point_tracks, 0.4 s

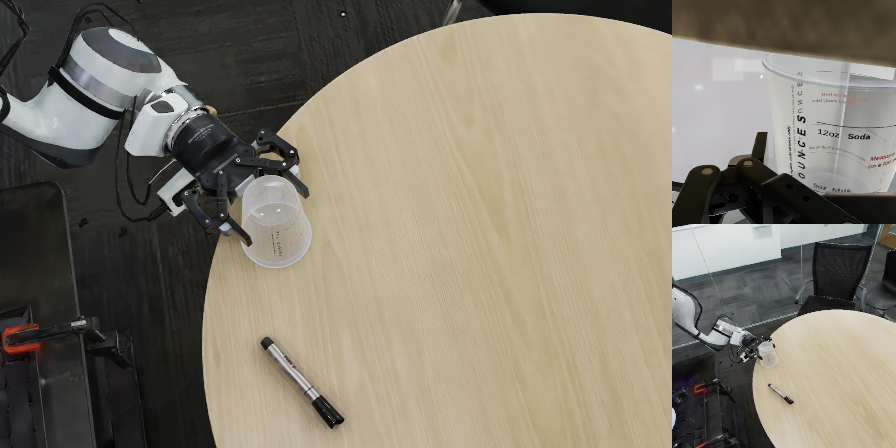R -68 -6 1122, 68 64 -37, 73 -63 26, 89. Camera 1114, 0 -37 -93
0: (216.7, 158.0, 1.166)
1: (245.3, 247.3, 1.108)
2: (312.6, 190.8, 1.136)

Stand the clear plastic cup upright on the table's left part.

0: (217.5, 157.6, 1.166)
1: (249.1, 244.5, 1.109)
2: (310.6, 192.8, 1.135)
